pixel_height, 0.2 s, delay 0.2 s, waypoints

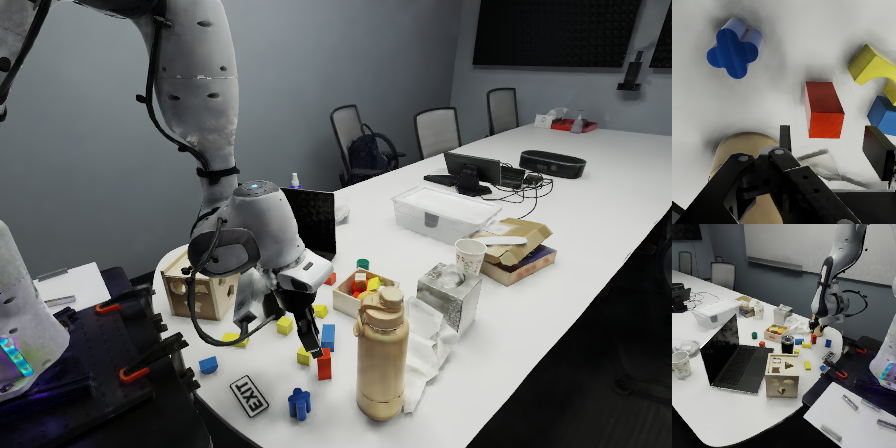R -50 529 549, 24 97 3, -16 1 99, 57. Camera 629, -1 44 90, 100 2 0

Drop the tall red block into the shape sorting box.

R319343092500499501499
